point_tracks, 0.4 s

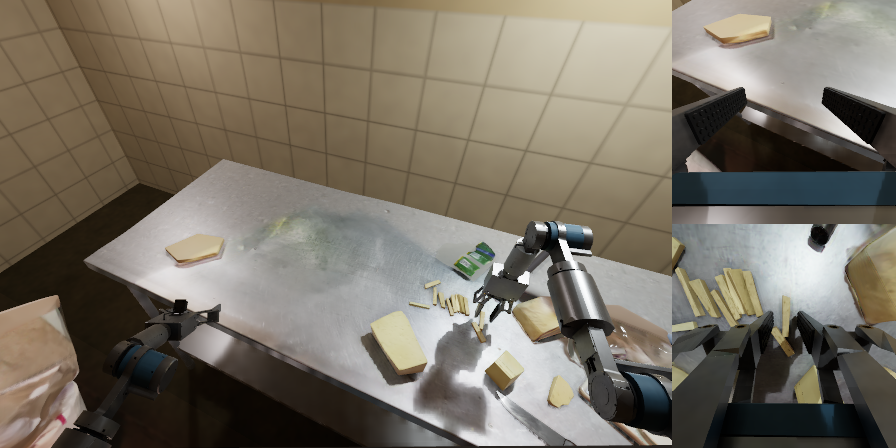R 430 263 927, 5 68 74, 92 25 -29, 32. L -386 240 927, 0 0 100, 100 1 0, 93. Base. Camera 863, -1 -73 -68
0: (498.1, 293.4, 0.839)
1: (475.1, 311.7, 0.934)
2: (494.2, 317.8, 0.919)
10: (183.0, 319.2, 0.807)
11: (222.3, 307.1, 0.927)
12: (183.4, 306.6, 0.927)
base: (0.000, 0.000, 0.000)

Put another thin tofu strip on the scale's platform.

0: (496.6, 295.7, 0.849)
1: (476.3, 314.3, 0.943)
2: (490.8, 319.1, 0.931)
10: (183.0, 319.2, 0.807)
11: (222.3, 307.1, 0.927)
12: (183.5, 306.6, 0.927)
